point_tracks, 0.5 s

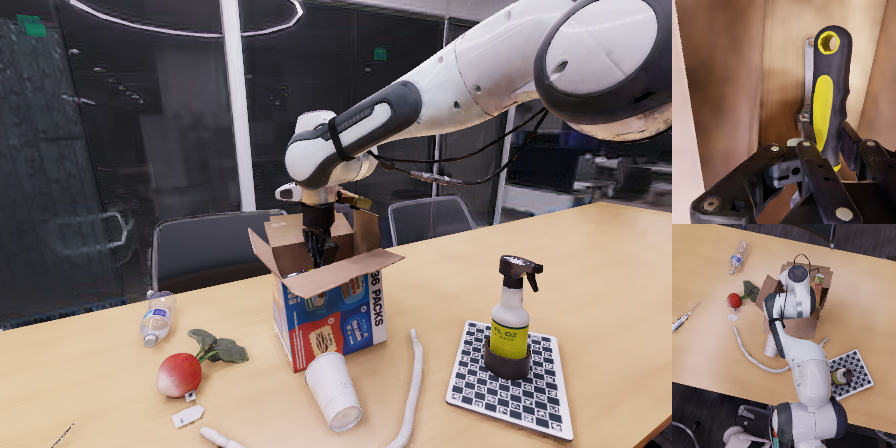R -36 106 762, 2 94 33, 48 28 -83, 25. Camera 512, -2 -95 -30
0: (318.5, 221.0, 0.722)
1: (316.4, 265.9, 0.781)
2: (325.0, 273.7, 0.743)

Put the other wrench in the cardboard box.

0: (321.6, 250.1, 0.738)
1: (321.1, 294.3, 0.786)
2: (325.1, 298.2, 0.770)
